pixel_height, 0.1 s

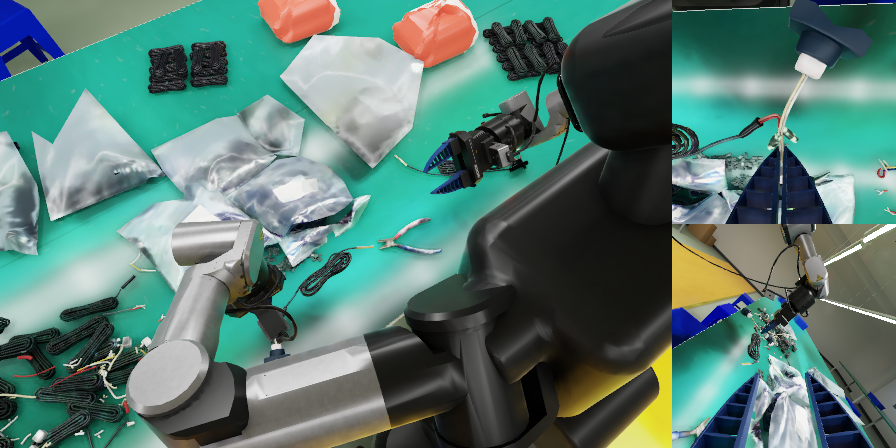R 198 743 532, -79 -5 -61, -39 -73 57, 45. L -146 847 292, 8 100 -3, -79 5 -61, 2. Camera 963, 0 87 50, 100 0 0

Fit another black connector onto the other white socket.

R431180221500500500501 L255325070498504507498
